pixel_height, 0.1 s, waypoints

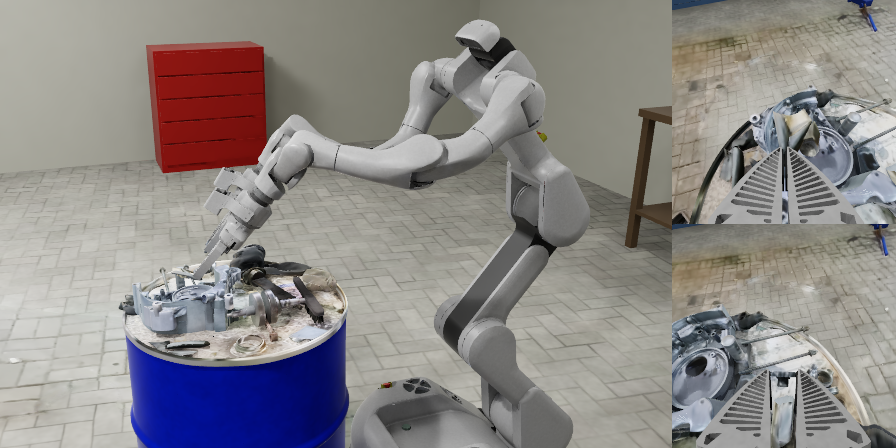R -341 741 1866, -60 79 -10, -9 6 99, 33. L -328 720 1628, -63 78 -1, 4 5 100, 3. Camera 865, 0 34 94, 100 0 0

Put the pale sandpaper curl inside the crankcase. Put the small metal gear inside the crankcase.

R208243134501492500498 L194272135498504503497
